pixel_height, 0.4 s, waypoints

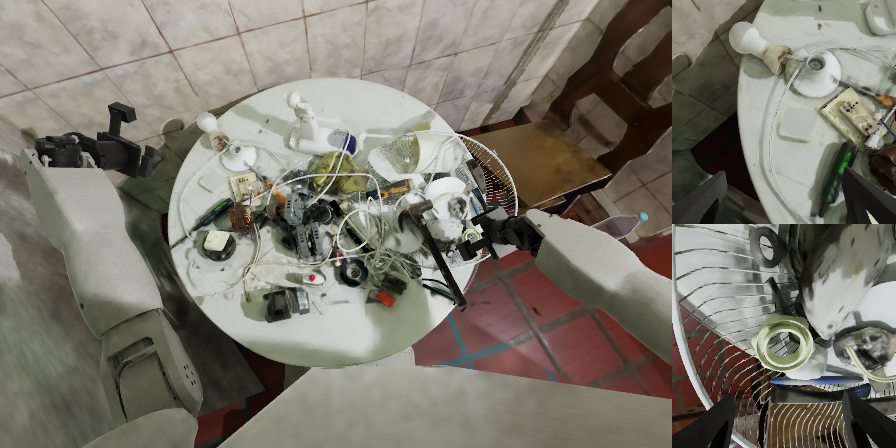R 382 803 274, 2 96 27, -46 -23 86, 65. L -432 667 425, 23 79 56, 92 0 -39, 72. Base. Head 0 69. Camera 914, 0 94 35, 100 0 0

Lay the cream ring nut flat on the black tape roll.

R483234099500500500502 L150153248500500499501 B500500500
